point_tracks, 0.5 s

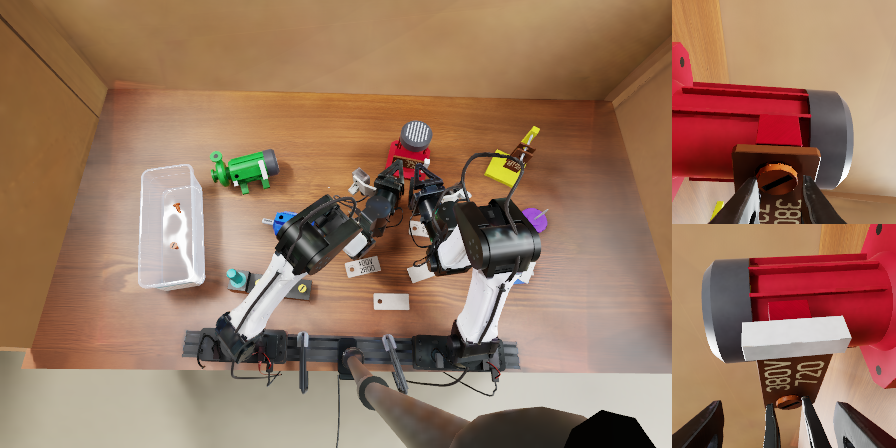R 205 -126 929, -23 -87 45, -1 46 89, 53. L 162 -149 949, 38 -86 33, -10 -39 -91, 18. Camera 930, -1 -36 -93
0: (433.0, 214.8, 0.875)
1: (419.6, 165.8, 0.896)
2: (413.8, 182.6, 0.961)
10: (382.8, 205.9, 0.910)
11: (398.8, 162.6, 0.932)
12: (398.0, 170.5, 0.967)

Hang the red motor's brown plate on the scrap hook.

0: (431.8, 214.0, 0.885)
1: (419.8, 165.5, 0.908)
2: (413.7, 182.7, 0.973)
10: (381.8, 206.3, 0.912)
11: (397.5, 163.5, 0.936)
12: (397.4, 170.5, 0.966)
